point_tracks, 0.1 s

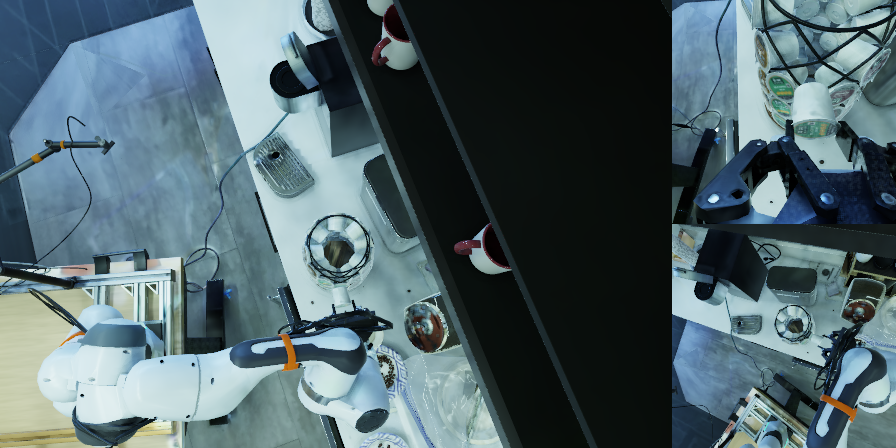R 20 211 1238, -15 -48 86, 98 -21 5, 47. Camera 1479, 0 -22 -97
0: (352.3, 340.2, 1.134)
1: (331.0, 310.4, 1.236)
2: (356.8, 304.6, 1.239)

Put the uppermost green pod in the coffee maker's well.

0: (347.5, 353.8, 1.074)
1: (327.4, 323.2, 1.178)
2: (348.3, 317.0, 1.181)
